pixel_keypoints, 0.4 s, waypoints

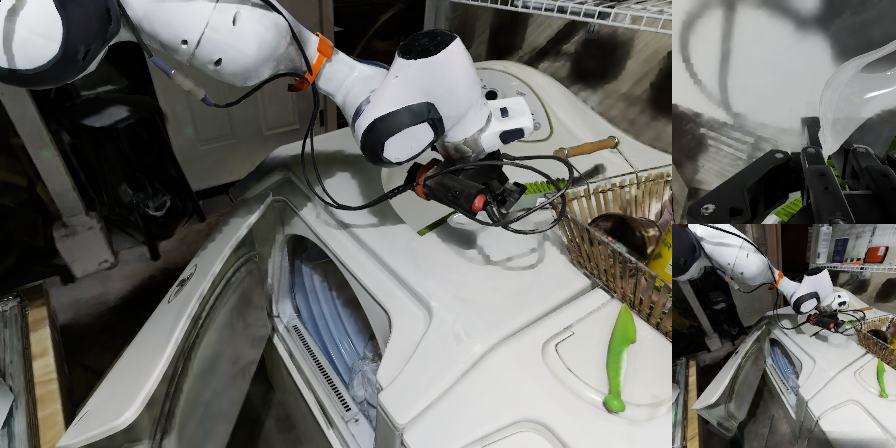R 282 -24 712, 51 57 64, -55 -36 75, 11. Camera 450, -3 -79 -61

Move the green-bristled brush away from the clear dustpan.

R647417516684493493650474534
